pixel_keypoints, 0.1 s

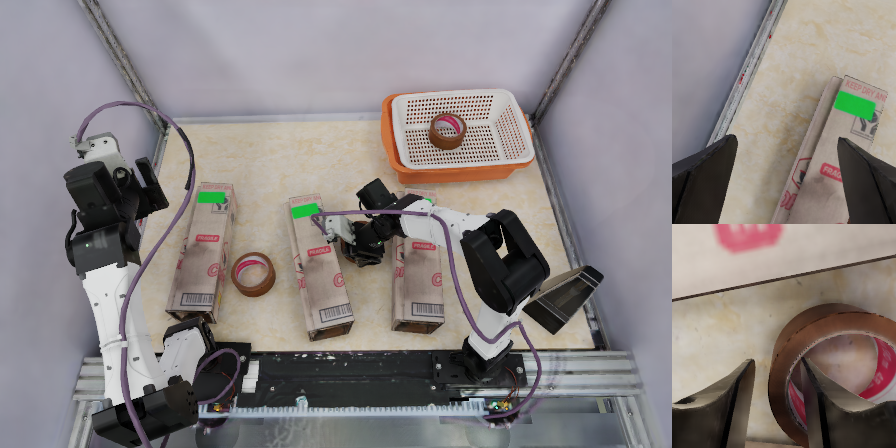R 56 81 1015, -54 45 71, -6 -87 50, 33. L -396 -60 809, -29 -50 82, 94 -31 14, 73. Camera 961, -3 -49 -87

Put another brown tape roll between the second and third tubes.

R552517497524564496521531499 L294500500327445501276466500
